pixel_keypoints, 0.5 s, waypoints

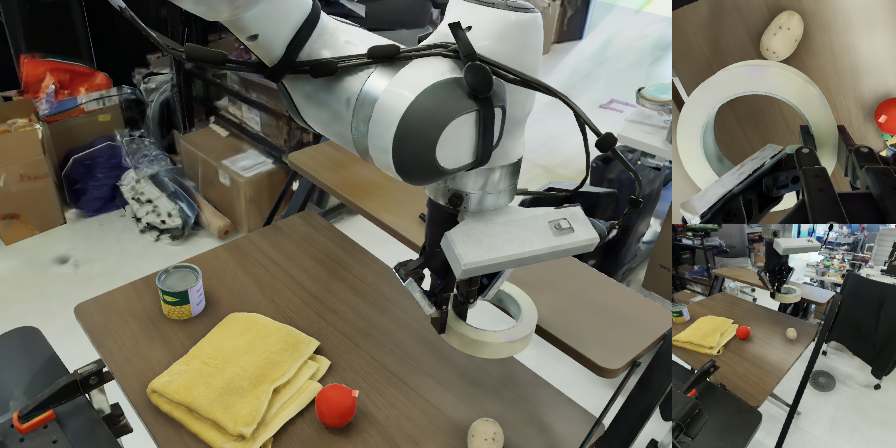R 125 105 693, -1 82 57, -95 18 -27, 20. Camera 638, 0 -83 -56

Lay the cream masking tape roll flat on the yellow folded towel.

R428534583443655568426656581
